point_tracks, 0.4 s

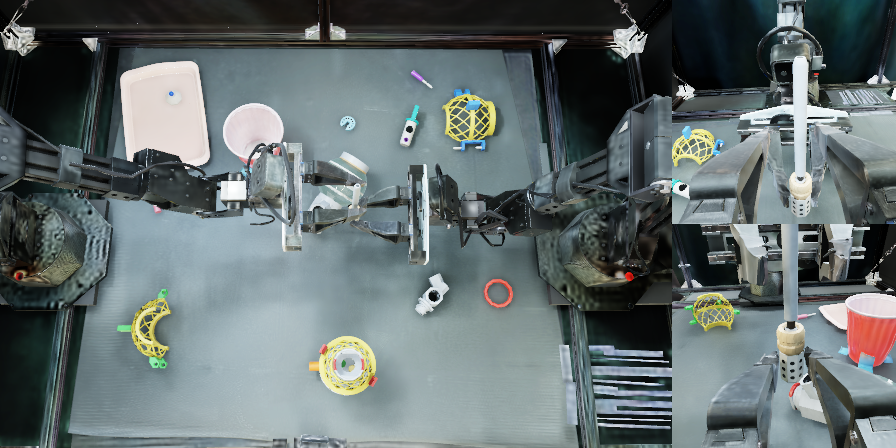R 31 -13 832, -100 -1 0, 1 -96 27, 18. L 31 -36 765, 100 0 1, 0 96 -29, 29. Camera 934, 1 -27 -96
0: (434.1, 216.4, 0.832)
1: (356.1, 227.1, 0.827)
2: (356.1, 203.7, 0.837)
10: (273.3, 198.5, 0.765)
11: (358.3, 215.0, 0.758)
12: (357.8, 182.1, 0.773)

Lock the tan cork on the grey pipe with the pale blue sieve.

0: (434.1, 216.3, 0.832)
1: (356.1, 221.4, 0.829)
2: (356.1, 209.0, 0.835)
10: (273.5, 199.5, 0.763)
11: (358.7, 216.3, 0.756)
12: (358.3, 183.5, 0.770)
